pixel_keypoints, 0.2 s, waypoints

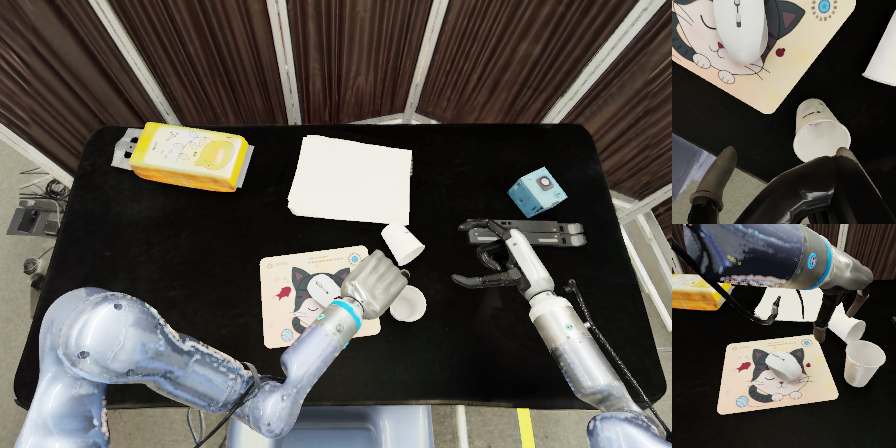R 213 49 625, -95 -17 24, 25 -90 35, 82, tips -21 77 134, -33 145 142, -31 77 86, -48 80 77, -59 83 58. L 75 135 690, 16 47 87, 73 -65 22, 80, tips 11 82 130, 26 152 141, 27 84 83, 38 88 64, 54 84 56. Camera 854, -1 -37 -93

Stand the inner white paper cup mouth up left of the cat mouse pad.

R695565511615584513626499522t500500500i500500500 L512572488541575492501636491t500501500i500499500
